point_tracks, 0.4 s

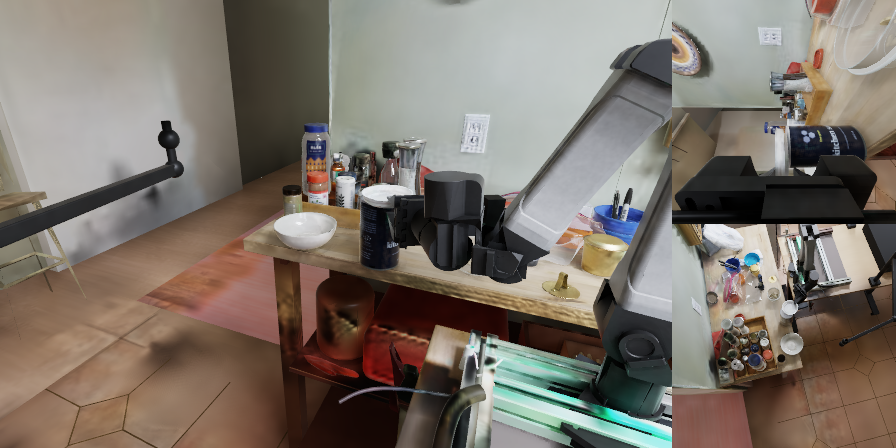R 97 -31 635, -3 -35 94, 2 94 35, 26. Camera 363, 0 -92 -38
0: (405.0, 231.5, 0.523)
1: (391.4, 194.1, 0.627)
2: (390.5, 219.0, 0.643)

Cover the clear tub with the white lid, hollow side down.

0: (404.4, 229.1, 0.523)
1: (390.9, 192.2, 0.627)
2: (389.6, 214.8, 0.642)
